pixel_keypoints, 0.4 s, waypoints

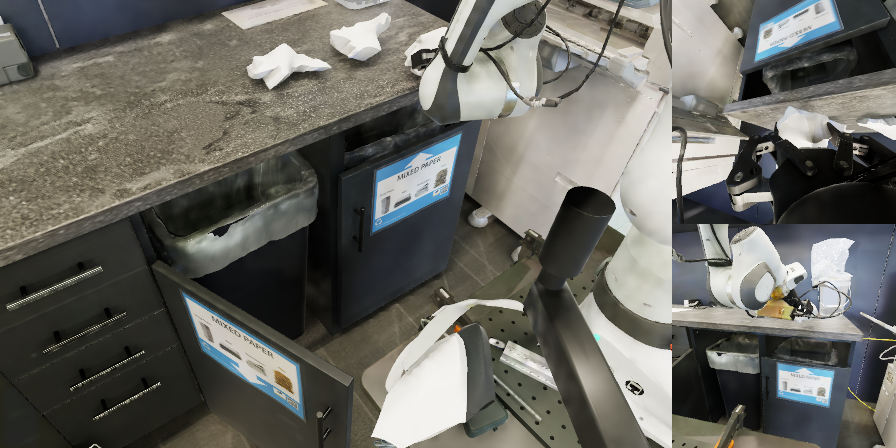R 211 -333 1047, -15 -11 98, -98 15 -13, 80. Camera 581, 0 -70 -71

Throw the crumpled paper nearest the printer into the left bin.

R609270376590299390562311383
